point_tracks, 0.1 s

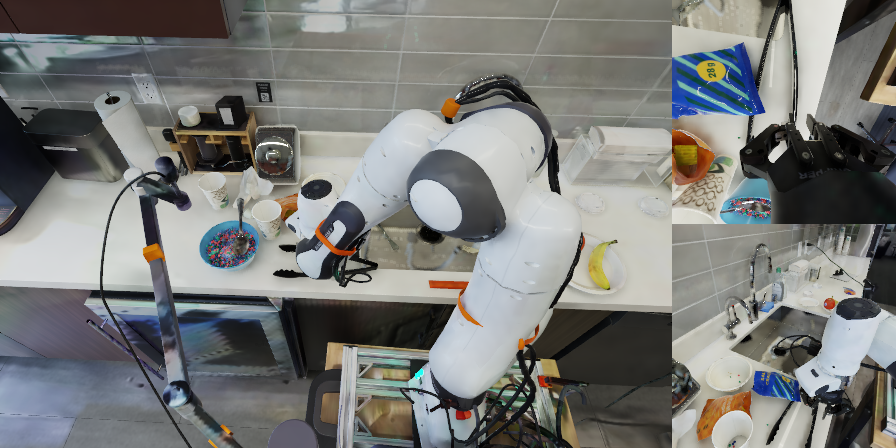R -48 136 1055, -1 61 79, 5 79 -61, 30. Camera 1131, 0 -62 -78
0: (318.3, 247.7, 0.961)
1: (319.2, 263.8, 1.071)
2: (319.7, 278.8, 1.040)

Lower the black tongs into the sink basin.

0: (314.2, 250.3, 0.980)
1: (315.8, 266.0, 1.090)
2: (316.1, 280.8, 1.059)
